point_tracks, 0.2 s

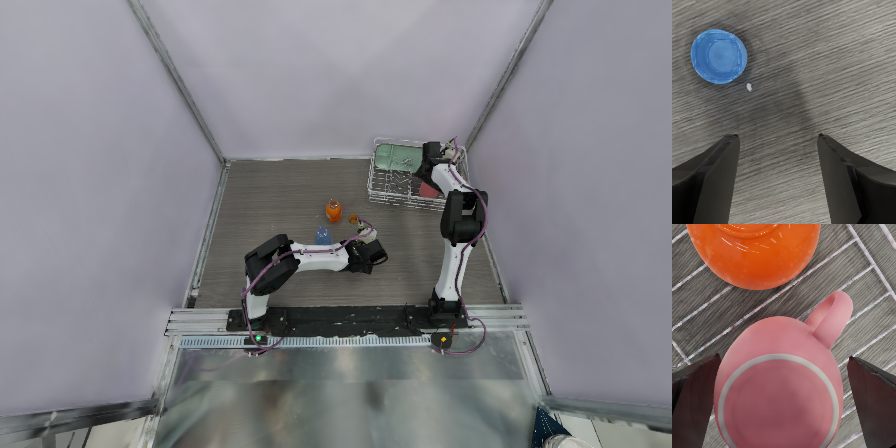R 405 -173 1090, 51 -6 86, 70 61 -38, 87. L 85 144 988, 17 -4 98, 95 26 -15, 55. Camera 958, -2 -50 -87
0: (427.3, 179.8, 0.987)
1: (423.0, 175.4, 1.110)
2: (444.6, 189.5, 1.070)
10: (355.5, 268.9, 0.870)
11: (368.2, 265.0, 0.982)
12: (349.0, 259.4, 0.994)

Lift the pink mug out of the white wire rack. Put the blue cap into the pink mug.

0: (427.4, 179.8, 0.987)
1: (423.0, 175.4, 1.110)
2: (444.6, 189.5, 1.070)
10: (358.2, 261.6, 0.859)
11: (367.4, 254.3, 0.976)
12: (347.5, 252.5, 0.980)
